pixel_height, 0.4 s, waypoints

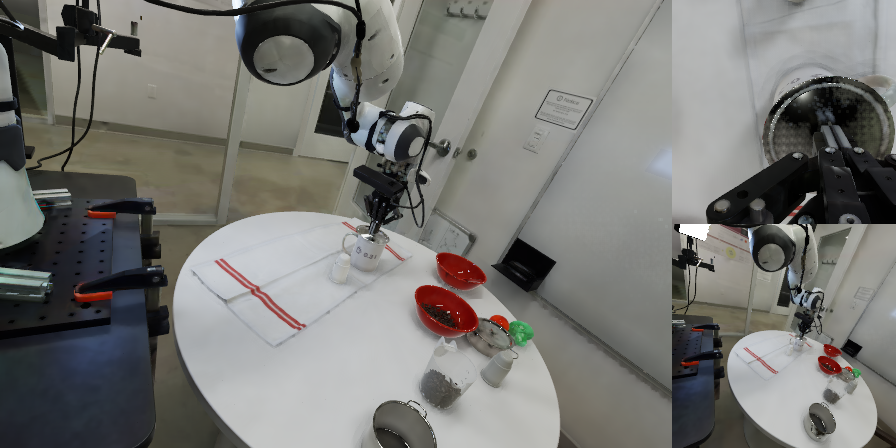R 221 376 822, 0 100 0, -71 0 71, 2. Camera 494, 13 42 90, 96 -28 0

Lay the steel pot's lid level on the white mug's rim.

R374230118500501500498
